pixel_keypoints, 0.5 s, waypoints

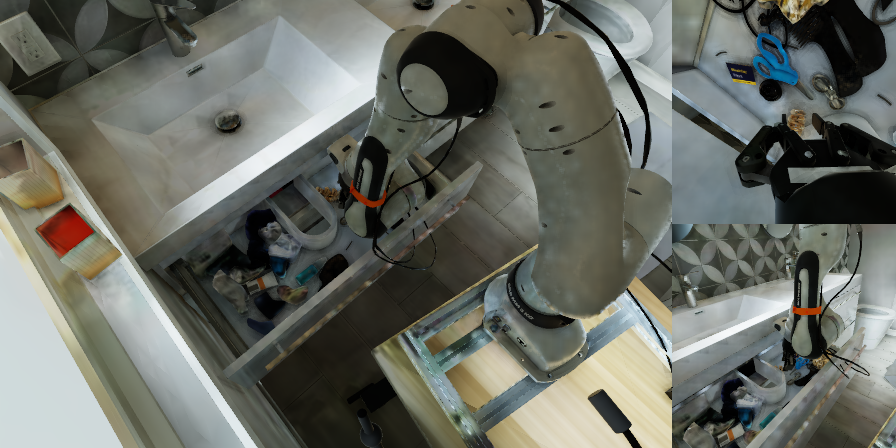R 15 -88 1158, -22 18 96, -7 98 -20, 50. Camera 789, 0 -45 -89

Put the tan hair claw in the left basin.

R514439525503440521502472523
